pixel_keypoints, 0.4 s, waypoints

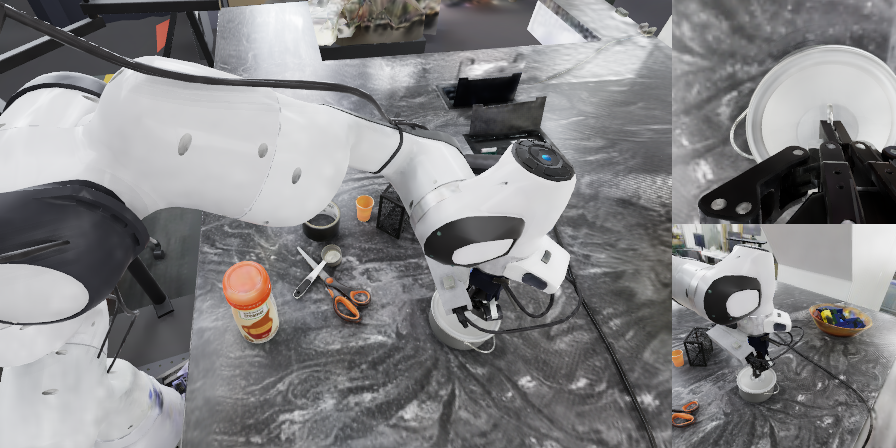R 234 143 687, 3 62 78, -15 -77 62, 3. Camera 697, 0 -63 -78

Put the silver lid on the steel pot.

R644569499631637491623606508
